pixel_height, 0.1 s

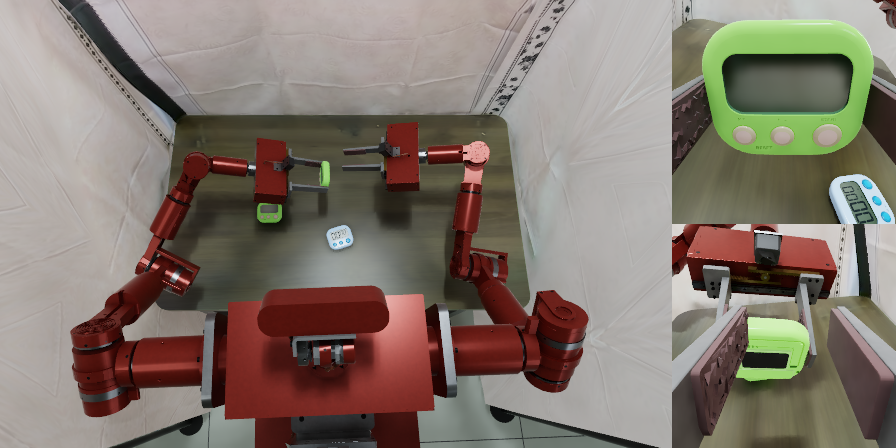R 22 978 476, -98 19 4, 6 9 99, 38. L -44 1033 455, 96 29 0, 6 -19 -98, 68. Camera 1202, -1 95 30, 100 1 0

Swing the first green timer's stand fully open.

R346159226503496504501 L322175172504501496486
